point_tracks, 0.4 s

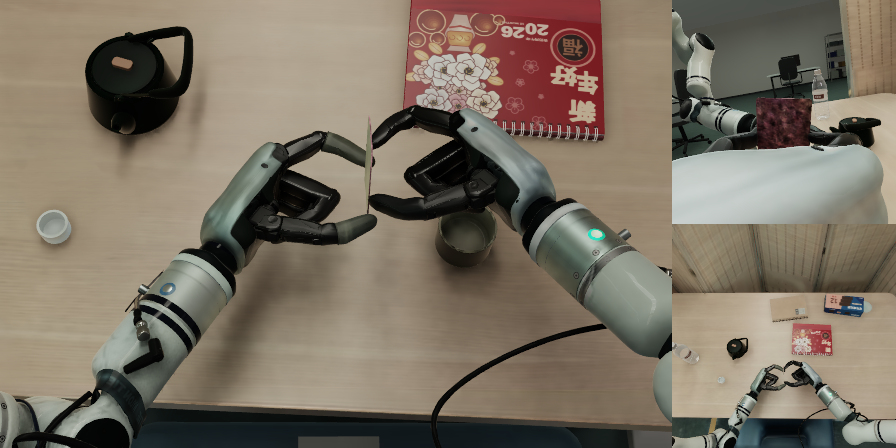R 35 -43 771, -100 -3 -6, -1 -82 57, 51, tips -14 85 129, -25 128 146, -29 68 88, -42 76 75, -56 79 64. L 23 -28 792, 99 -8 -10, -1 -82 57, 53, tips -13 85 129, 2 130 148, 13 72 90, 29 79 81, 45 83 69. Camera 847, 1 -42 -91
0: (521.6, 176.3, 0.778)
1: (380.2, 206.2, 0.751)
2: (377.1, 138.9, 0.791)
3: (-0.014, 0.085, 0.129)
4: (-0.025, 0.128, 0.146)
5: (-0.029, 0.068, 0.088)
6: (-0.042, 0.076, 0.075)
7: (-0.056, 0.079, 0.064)
10: (225.1, 202.5, 0.804)
11: (362.4, 157.0, 0.813)
12: (364.7, 226.3, 0.771)
13: (-0.013, 0.085, 0.129)
14: (0.002, 0.130, 0.148)
15: (0.013, 0.072, 0.090)
16: (0.029, 0.079, 0.081)
17: (0.045, 0.083, 0.069)

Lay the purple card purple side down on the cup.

0: (525.7, 176.8, 0.778)
1: (384.8, 216.3, 0.745)
2: (380.6, 130.9, 0.796)
3: (-0.015, 0.082, 0.132)
4: (-0.025, 0.134, 0.147)
10: (226.2, 202.8, 0.804)
11: (364.0, 164.3, 0.809)
12: (365.4, 221.1, 0.775)
